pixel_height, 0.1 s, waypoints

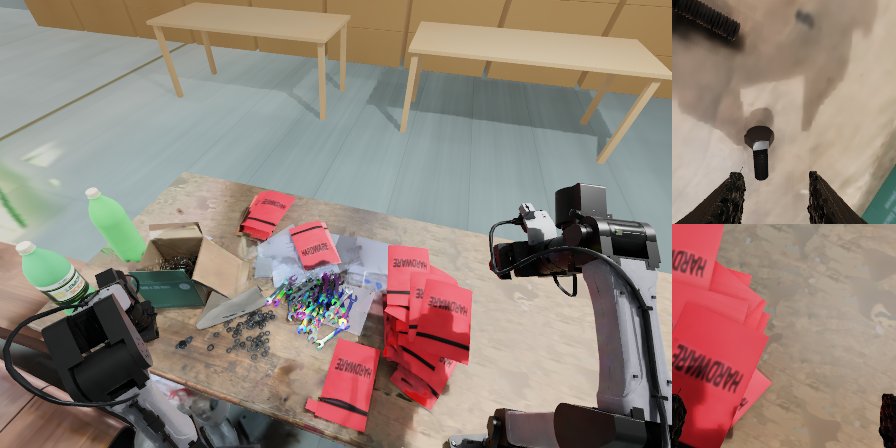R 375 544 415, -4 87 49, 100 1 6, 94. L -498 833 406, -12 98 18, -40 -21 89, 33. Camera 867, 0 71 70, 100 0 0

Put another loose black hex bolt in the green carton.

R515265323500500500500 L155337014498499495501
